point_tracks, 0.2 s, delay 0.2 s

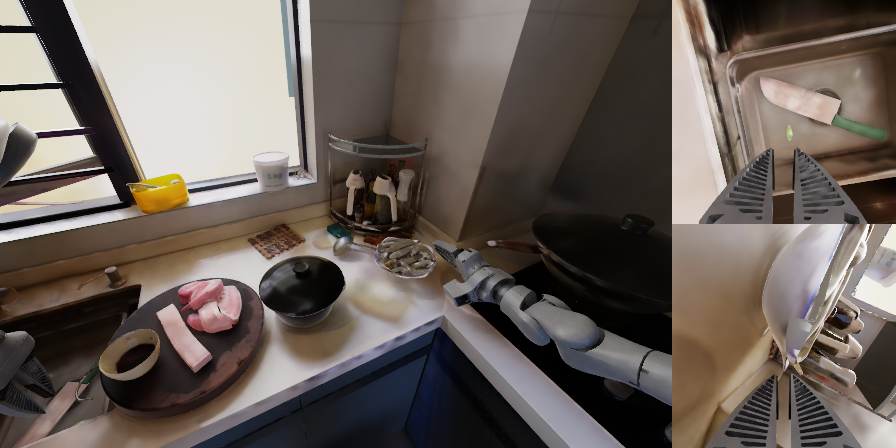R 315 70 834, -27 -36 89, -48 -75 -45, 15. L -584 351 536, 2 83 55, -26 -53 81, 26. Base. Camera 582, 0 -84 -55
0: (465.8, 266.1, 0.727)
1: (440.2, 250.7, 0.842)
2: (436.8, 242.6, 0.826)
10: (-2.2, 368.7, 0.470)
11: (47.7, 389.7, 0.555)
12: (33.2, 414.3, 0.517)
base: (0.000, 0.000, 0.000)

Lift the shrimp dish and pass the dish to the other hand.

0: (456.4, 268.5, 0.733)
1: (432.0, 252.6, 0.847)
2: (428.6, 244.9, 0.832)
10: (-2.3, 368.8, 0.470)
11: (48.0, 389.1, 0.556)
12: (32.8, 414.9, 0.517)
